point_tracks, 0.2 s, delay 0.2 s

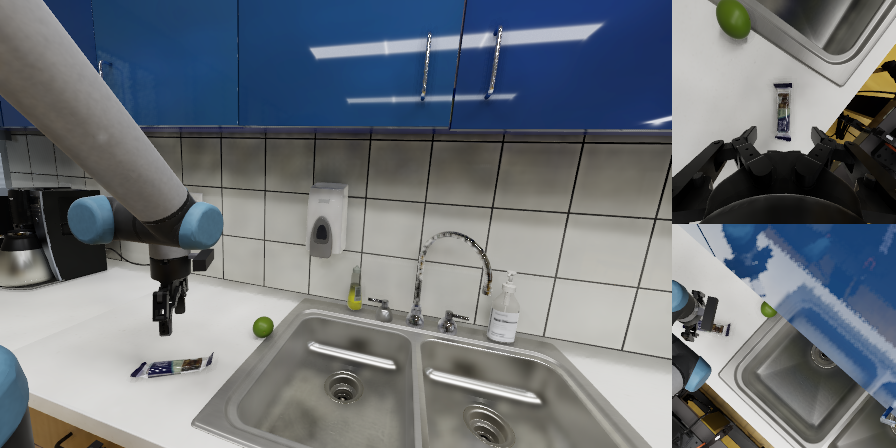R -367 219 569, -6 99 16, 27 17 -95, 85. Camera 455, 6 -98 -16
0: (171.6, 270.0, 0.551)
1: (181.0, 309.6, 0.619)
2: (164.8, 334.4, 0.520)

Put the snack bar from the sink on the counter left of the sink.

0: (172.4, 267.1, 0.551)
1: (182.0, 306.6, 0.621)
2: (165.8, 331.3, 0.521)
